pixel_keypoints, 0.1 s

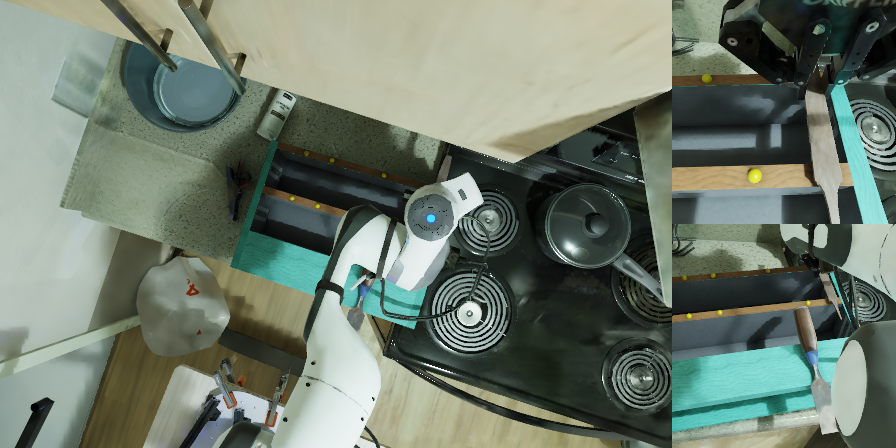R 220 -51 996, 23 -12 96, 93 30 -19, 22. Camera 1172, 0 -5 -100

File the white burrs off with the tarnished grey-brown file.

R593472456588463460597467464
